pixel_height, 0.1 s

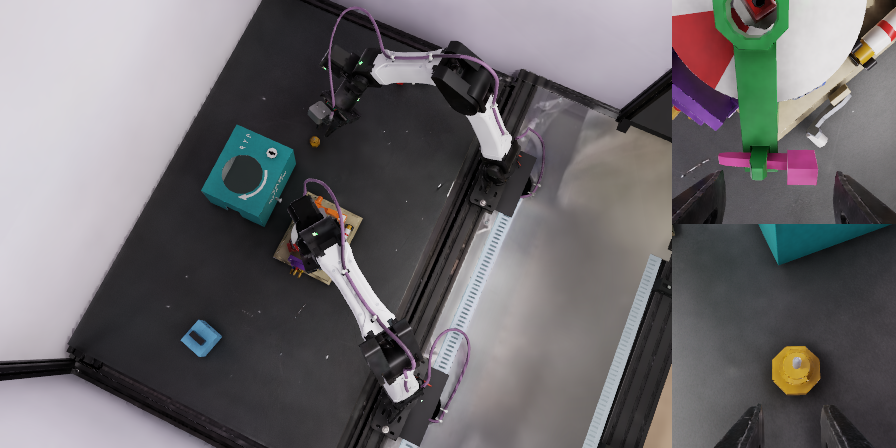R -24 1325 551, -51 71 -48, -69 0 73, 23. L -20 1239 200, 1 100 0, 95 -1 31, 46. Camera 1369, 0 98 22, 100 0 0

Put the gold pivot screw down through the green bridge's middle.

R324129043501500501502 L325257130500500500501
